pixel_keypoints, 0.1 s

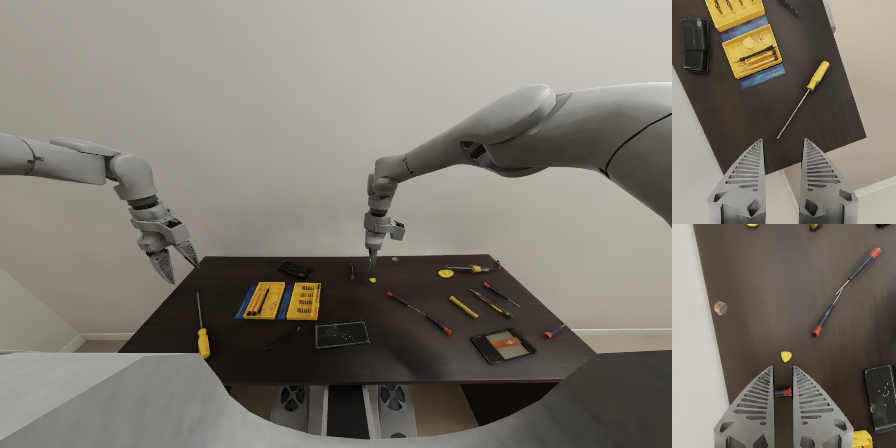R 140 170 748, -1 86 50, -13 50 -86, 31. L -497 157 613, 0 86 51, -35 47 -81, 69. Base. Camera 592, 0 -86 -50

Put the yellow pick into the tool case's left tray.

R540529495535557503539574489 L332527500333588493363558506 B500500500
